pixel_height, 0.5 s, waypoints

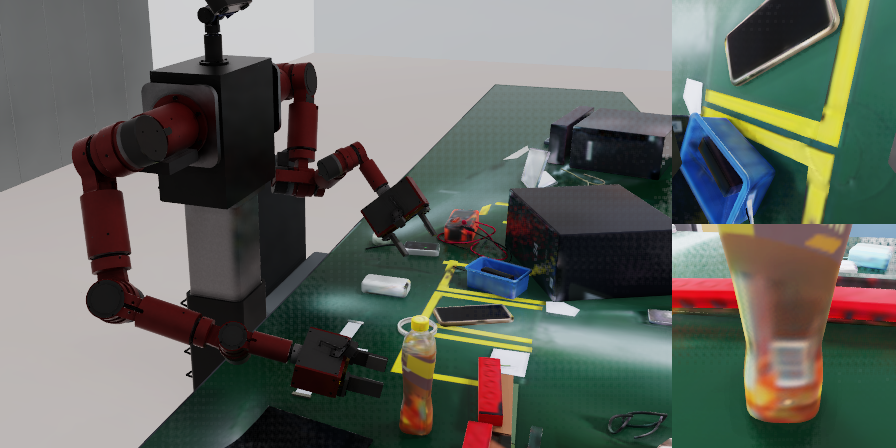R 75 763 1282, 97 21 -15, -15 0 -99, 78. L 202 724 1854, 53 69 -49, -76 64 8, 78. Camera 866, 0 34 94, 100 0 0

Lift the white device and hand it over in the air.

R377376103 L400251123486457547501
